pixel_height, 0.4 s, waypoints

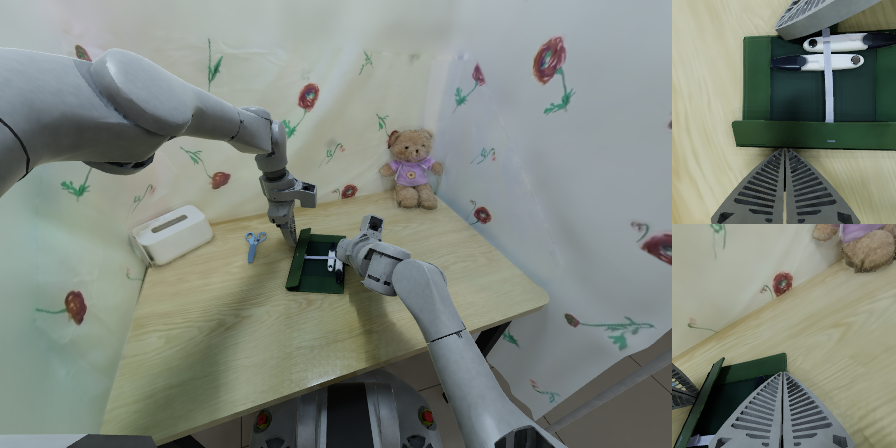R 26 560 592, -18 59 79, 93 37 -6, 0. L -135 561 607, 6 100 5, -8 5 -100, 0. Base. Camera 578, 0 63 78, 100 1 0

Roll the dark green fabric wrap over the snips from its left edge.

R346248011498500499500 L293242017501500502500 B500500500
